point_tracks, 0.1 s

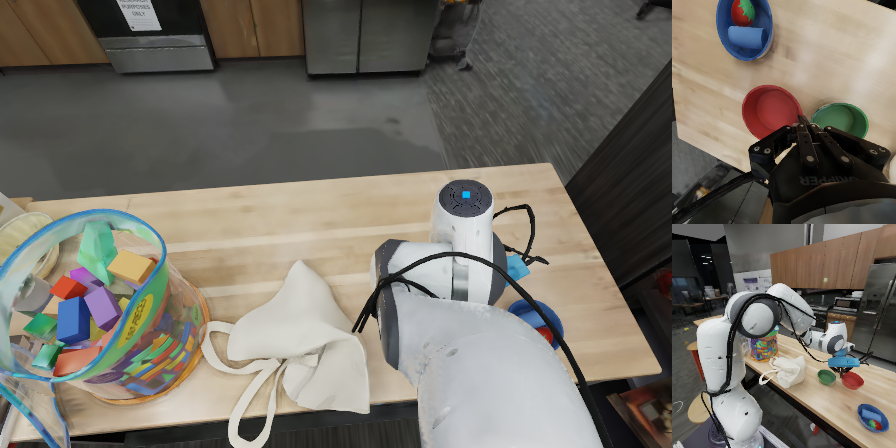R 243 112 783, 21 44 87, -87 48 -3, 3. Camera 826, 0 -53 -85
0: (452.5, 255.7, 0.679)
1: (453.3, 273.4, 0.784)
2: (444.1, 278.6, 0.783)

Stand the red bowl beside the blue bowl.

0: (472.2, 249.2, 0.691)
1: (470.5, 267.2, 0.796)
2: (462.4, 271.7, 0.796)
